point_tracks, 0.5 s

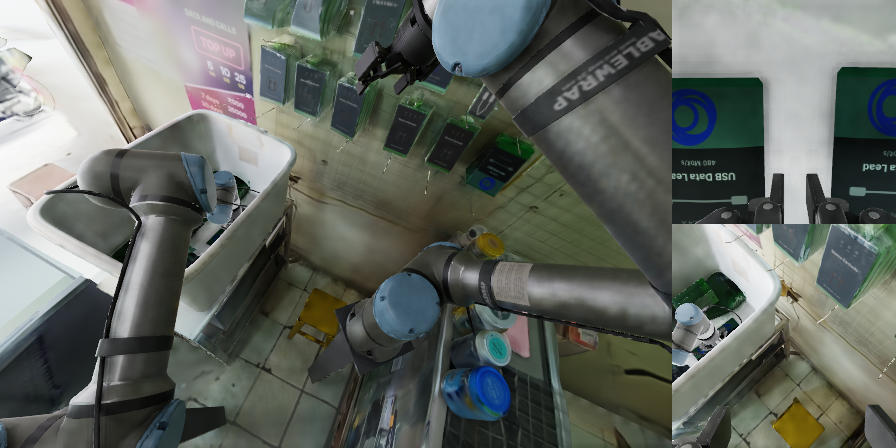R 85 -272 503, -36 13 92, 90 -21 38, 88. L -461 17 1140, -18 58 80, 42 -69 59, 17. Camera 663, 19 -58 -80
0: (416.5, 43.3, 0.392)
1: (354.6, 91.1, 0.482)
2: (398.5, 90.8, 0.523)
10: (232.5, 211.8, 1.044)
11: (239.1, 225.0, 1.151)
12: (233.8, 230.6, 1.129)

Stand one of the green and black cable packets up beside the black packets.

10: (233.3, 212.0, 1.052)
11: (239.9, 225.1, 1.159)
12: (234.6, 230.7, 1.136)
